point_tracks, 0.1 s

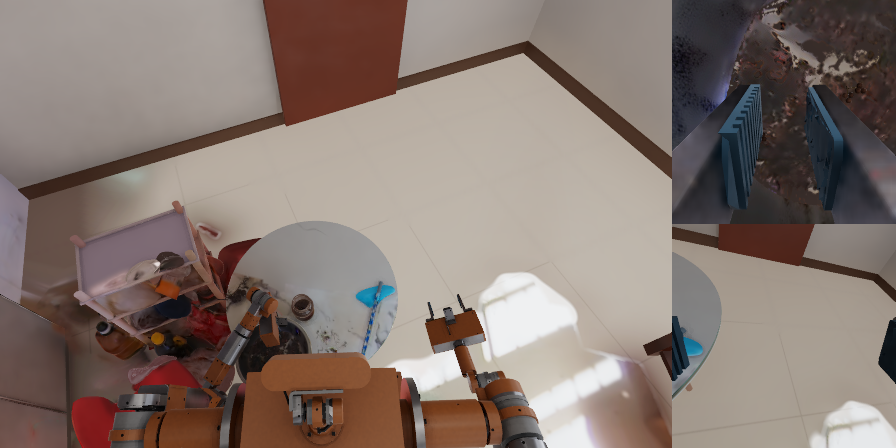R 357 261 1270, -4 -59 81, 94 -30 -17, 88. L -215 398 1404, 13 63 76, 18 74 -65, 20. Camera 1470, -2 -55 -83
0: (455.1, 333.1, 1.173)
1: (428.5, 307.6, 1.279)
2: (460.9, 298.9, 1.260)
10: (268.2, 318.7, 1.313)
11: (277.4, 338.6, 1.391)
12: (276.5, 328.4, 1.417)

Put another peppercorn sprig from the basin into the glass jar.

10: (262.6, 326.5, 1.320)
11: (271.7, 346.6, 1.396)
12: (272.8, 336.5, 1.421)
